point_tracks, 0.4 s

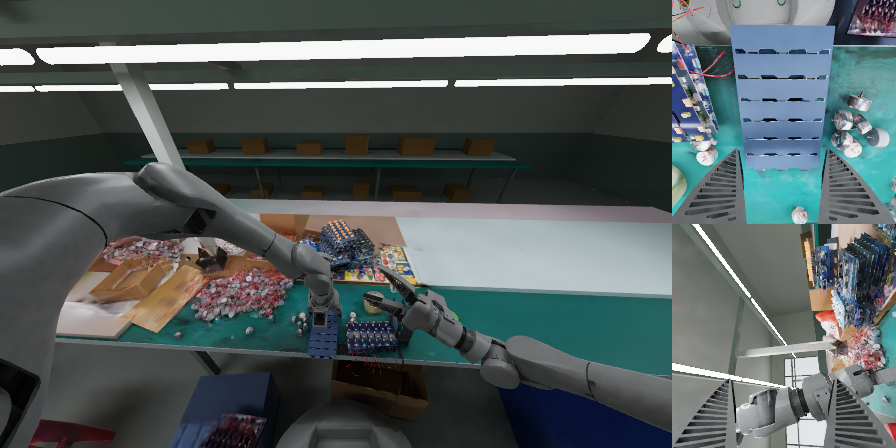R 113 178 565, -83 -46 32, -25 82 51, 119. L -40 353 739, 2 68 73, -100 -3 5, 105. Base. Camera 726, -1 -84 -54
0: (411.7, 307.0, 0.527)
1: (382.2, 266.8, 0.530)
2: (365.7, 297.3, 0.601)
10: (323.9, 302.5, 0.651)
11: (310.0, 313.1, 0.742)
12: (341.7, 314.7, 0.736)
base: (0.000, 0.000, 0.000)

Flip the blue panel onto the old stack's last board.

0: (411.7, 307.0, 0.527)
1: (382.3, 266.6, 0.530)
2: (365.7, 297.5, 0.601)
10: (323.4, 290.9, 0.617)
11: (308.8, 303.6, 0.708)
12: (342.3, 305.2, 0.702)
